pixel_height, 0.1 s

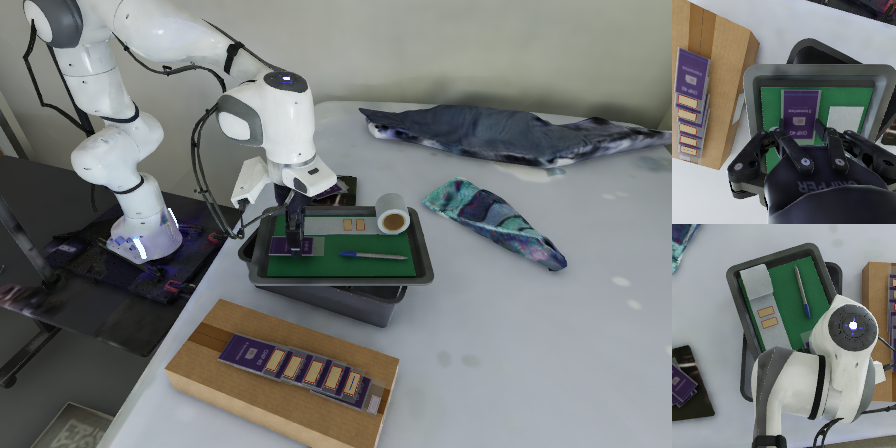R -79 561 616, -1 100 -2, 0 2 100, 56. Camera 714, 0 64 77, 100 0 0

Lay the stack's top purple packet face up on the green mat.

R303246147503499499484
